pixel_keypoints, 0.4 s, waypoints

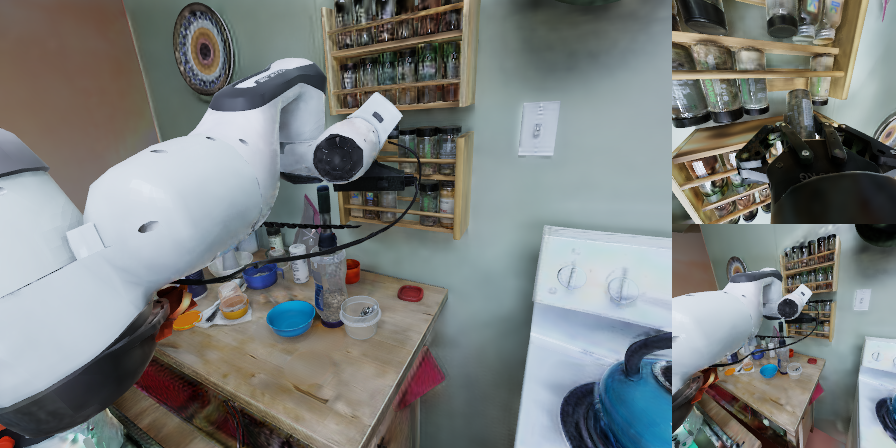R 81 -219 777, 22 -38 90, -97 -2 24, 46. Camera 519, -9 -93 -35

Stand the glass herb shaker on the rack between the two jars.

R535384546549374547538375536
